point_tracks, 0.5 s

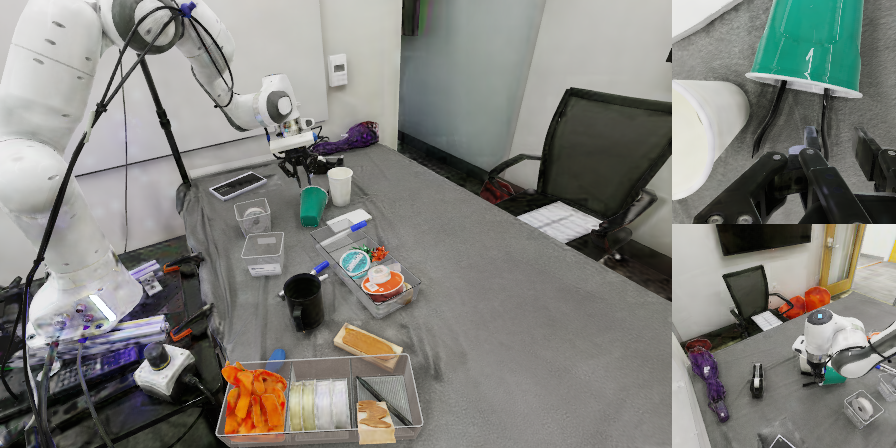R -108 -143 1160, 22 86 46, -98 20 9, 28. Camera 621, -7 -82 -57
0: (294.7, 148.7, 1.105)
1: (311.2, 180.8, 1.158)
2: (297.7, 183.8, 1.162)

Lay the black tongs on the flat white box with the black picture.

0: (295.9, 148.1, 1.108)
1: (313.0, 179.8, 1.162)
2: (299.5, 183.0, 1.167)
